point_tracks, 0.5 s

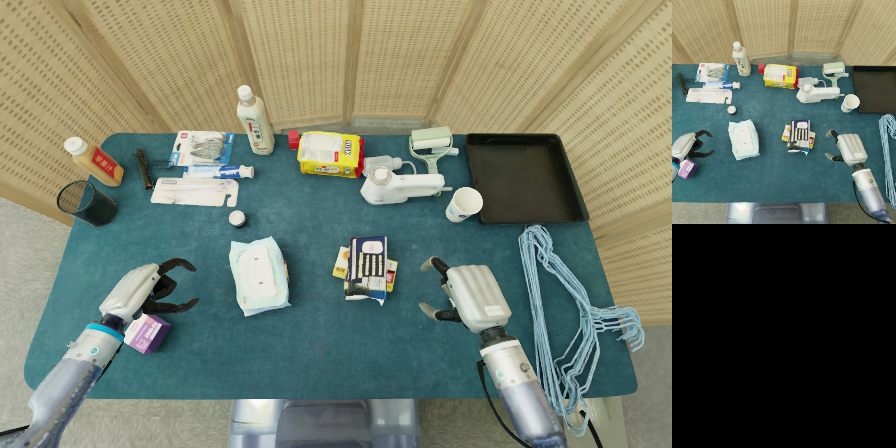R 179 126 590, -71 5 70, 9 -98 16, 59, tips -13 87 138, -20 137 150, -25 79 87, -35 84 69, -49 88 54. L -300 128 633, 69 6 72, -27 -91 33, 57, tips -13 77 141, -4 124 160, 12 71 98, 28 78 86, 43 82 74. Camera 765, 1 -36 -93
0: (493.3, 295.2, 0.506)
1: (426.5, 308.8, 0.584)
2: (428.0, 267.9, 0.597)
3: (-0.013, 0.087, 0.138)
4: (-0.020, 0.137, 0.150)
5: (-0.025, 0.079, 0.087)
6: (-0.035, 0.084, 0.069)
7: (-0.049, 0.088, 0.054)
10: (125.0, 291.0, 0.546)
11: (191.2, 267.6, 0.646)
12: (195.3, 303.3, 0.620)
13: (-0.013, 0.077, 0.141)
14: (-0.004, 0.124, 0.160)
15: (0.012, 0.071, 0.098)
16: (0.028, 0.078, 0.086)
17: (0.043, 0.082, 0.074)

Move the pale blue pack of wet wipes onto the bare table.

0: (404.9, 263.8, 0.564)
1: (355.2, 292.8, 0.622)
2: (351.8, 256.0, 0.646)
10: (153.9, 277.0, 0.584)
11: (215.1, 262.9, 0.680)
12: (216.5, 295.8, 0.646)
